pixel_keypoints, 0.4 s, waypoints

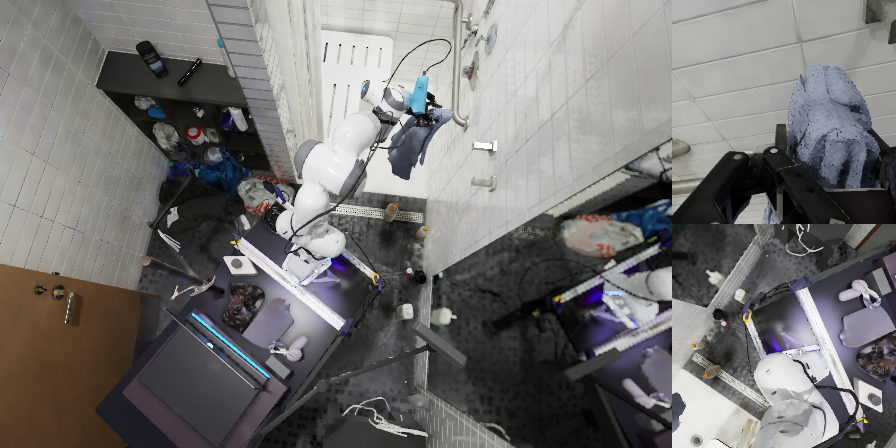R 403 -431 1489, 88 12 45, -13 99 -2, 51. Camera 2084, 0 -27 -96

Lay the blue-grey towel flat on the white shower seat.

R557286525578288534575300541
